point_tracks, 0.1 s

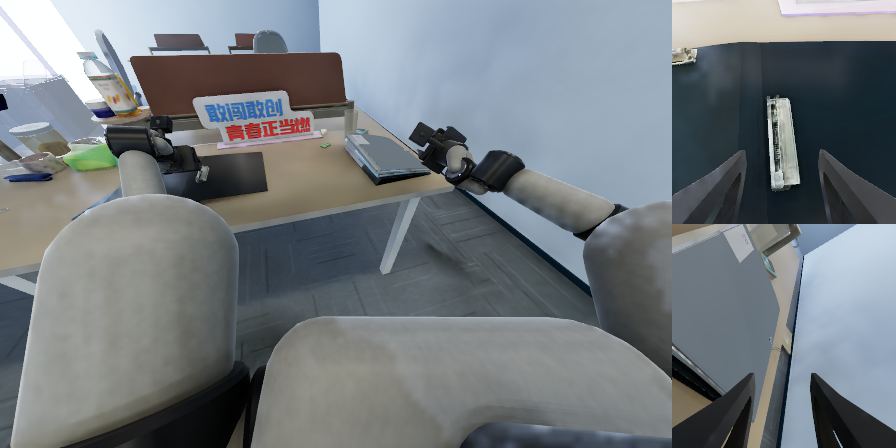R 263 -232 554, -16 -54 82, 47 -78 -42, 37. L -468 -194 602, -19 -17 97, 97 -17 16, 51. Base. Camera 383, 0 -69 -72
0: (452.9, 154.8, 0.455)
1: (419.0, 154.1, 0.566)
2: (431.9, 135.6, 0.542)
10: (164.1, 157.2, 0.486)
11: (202.2, 162.3, 0.608)
12: (177.8, 164.9, 0.597)
base: (0.000, 0.000, 0.000)

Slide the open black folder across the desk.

0: (452.9, 154.9, 0.455)
1: (418.9, 154.3, 0.566)
2: (432.1, 135.5, 0.541)
10: (164.6, 159.0, 0.488)
11: (202.7, 164.4, 0.610)
12: (178.0, 167.2, 0.598)
